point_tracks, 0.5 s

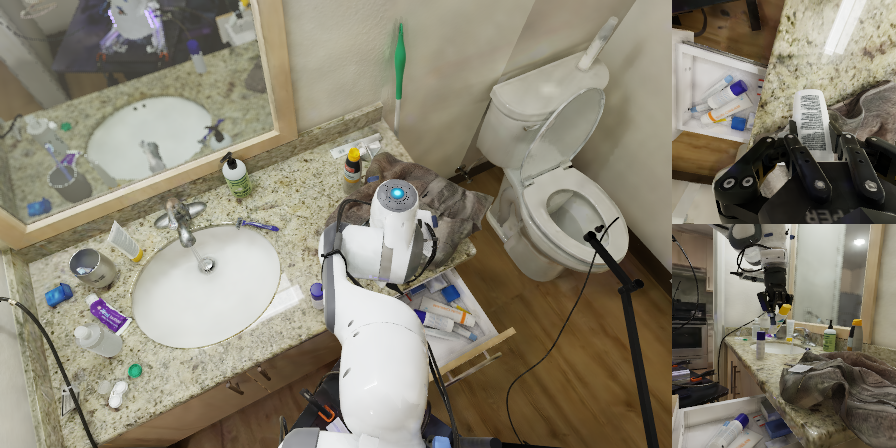R 120 70 1061, 4 35 94, -69 -67 28, 38. Camera 1151, 0 -45 -89
0: (388.2, 236.7, 0.948)
1: (393.1, 260.4, 1.053)
2: (376.1, 244.4, 1.069)

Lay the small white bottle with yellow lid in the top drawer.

0: (423.4, 247.8, 0.958)
1: (410.8, 271.6, 1.059)
2: (405.4, 265.2, 1.066)
